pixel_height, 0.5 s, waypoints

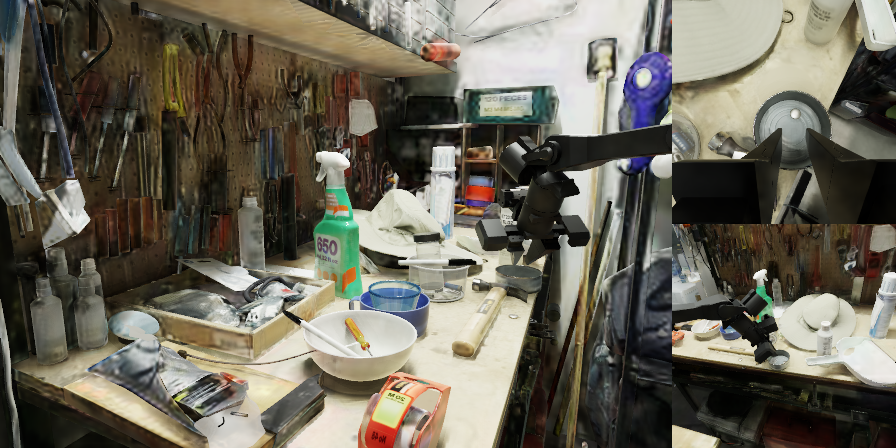R 349 231 836, 2 84 54, 100 -4 2, 22. Camera 290, 0 19 98, 100 1 0

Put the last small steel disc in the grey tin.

R520266073476427480502
